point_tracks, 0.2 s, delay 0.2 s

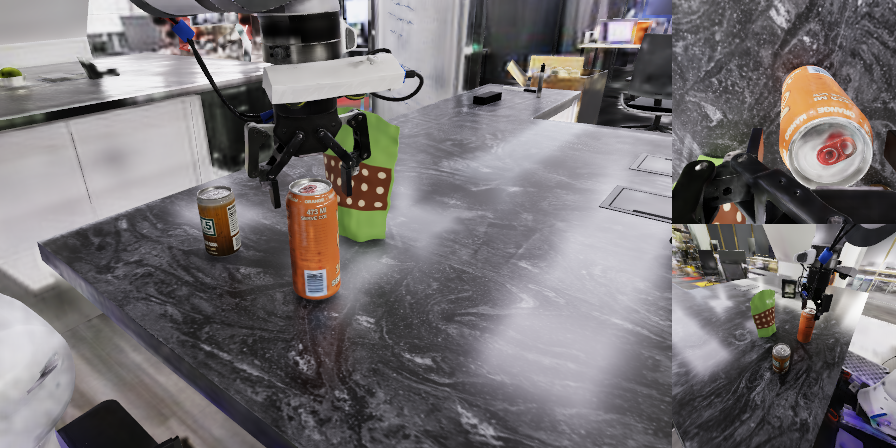R -30 -31 587, 4 89 45, -94 19 -28, 89. Camera 372, -3 -89 -45
0: (305.5, 104.7, 0.533)
1: (352.2, 192.6, 0.602)
2: (270.4, 207.2, 0.572)

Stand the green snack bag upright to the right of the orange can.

0: (315.3, 14.2, 0.534)
1: (356.6, 111.0, 0.612)
2: (282.4, 124.5, 0.564)
